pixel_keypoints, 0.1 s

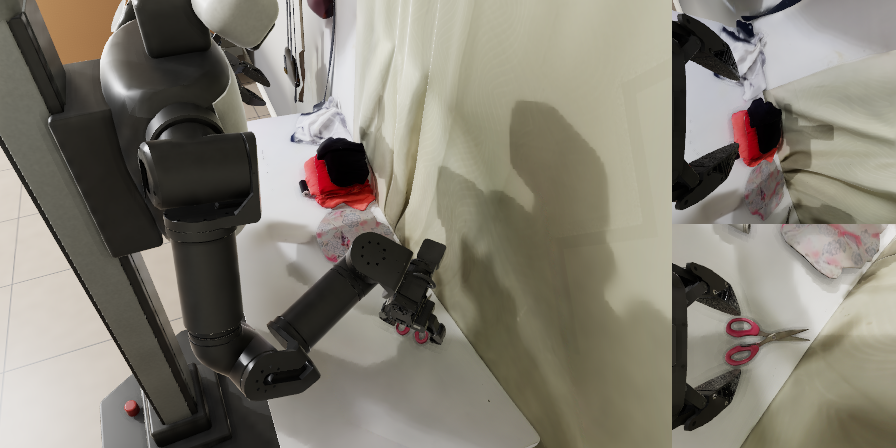R 169 238 1079, 16 50 85, 88 33 -35, 82. L -184 -355 1363, 81 43 40, -2 71 -71, 92. Camera 931, 0 -71 -70

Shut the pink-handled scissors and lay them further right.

R575632499558648497595672502
